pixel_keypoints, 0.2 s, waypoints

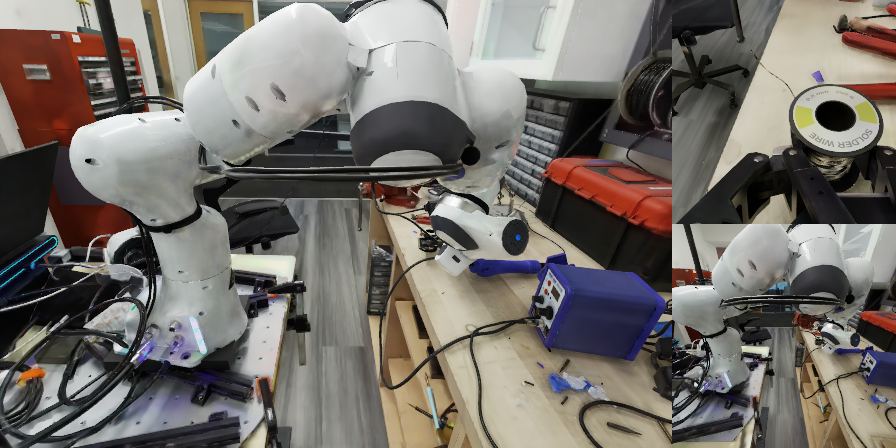R 268 50 942, -20 7 98, 98 -7 21, 40. Camera 480, 3 -89 -45

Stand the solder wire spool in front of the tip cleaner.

R615526504589527509596526500
